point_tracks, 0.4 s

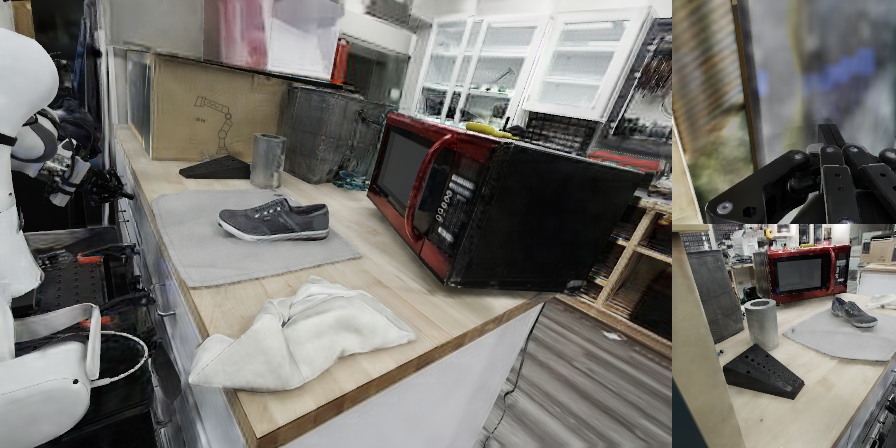R -637 -85 1000, 57 34 74, -57 82 6, 0. Camera 310, 18 -91 -37
0: (84.2, 178.9, 0.910)
1: (130.8, 193.5, 0.999)
2: (127.3, 198.9, 1.000)

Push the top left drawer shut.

0: (89.2, 182.8, 0.925)
1: (135.0, 196.3, 1.013)
2: (131.8, 201.7, 1.014)
